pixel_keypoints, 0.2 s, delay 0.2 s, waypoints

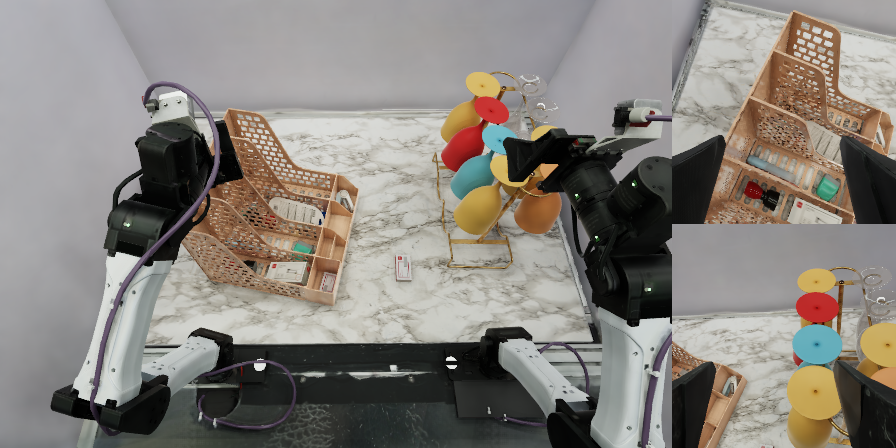R 313 -124 626, -15 -85 50, 97 -3 24, 87. L -234 -119 732, -11 -63 77, 98 -20 -2, 87. Camera 973, 0 -48 -88

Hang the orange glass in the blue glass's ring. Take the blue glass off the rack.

R749473512679385522738381519 L375462513403397506374404509
